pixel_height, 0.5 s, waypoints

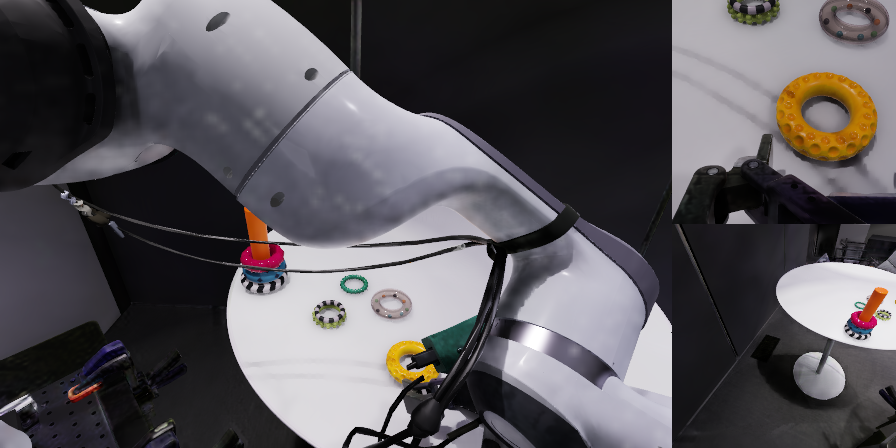R 136 458 354, -32 62 72, 91 -1 41, 88. Camera 494, -1 48 88, 100 2 0

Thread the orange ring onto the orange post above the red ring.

R429375026500497502500
